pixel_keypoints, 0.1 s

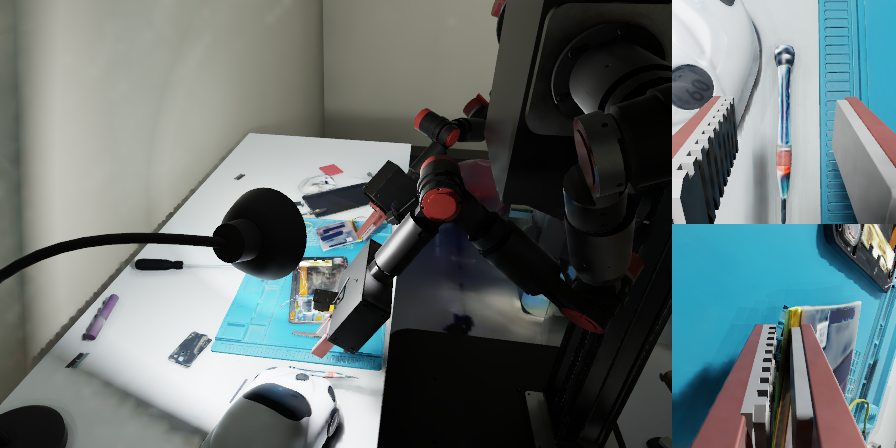R 63 21 1060, -67 75 3, -61 -52 -60, 5. L -20 177 713, -50 70 51, 14 -52 84, 33. Camera 608, 0 -85 -53

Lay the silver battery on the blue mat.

R561459502532524509520509497 L530603501491658498485693503
